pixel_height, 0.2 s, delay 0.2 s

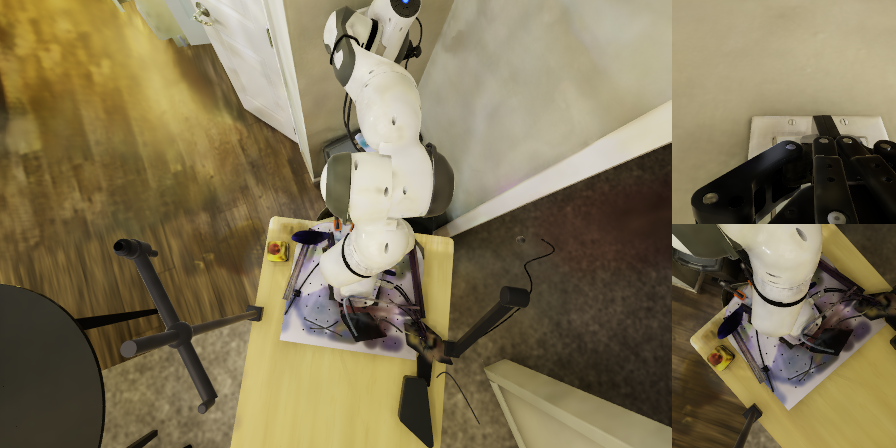R 77 890 739, -19 87 46, -93 0 -37, 0. Camera 1208, 0 98 19, 100 0 0

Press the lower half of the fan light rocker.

R367037320501500500500
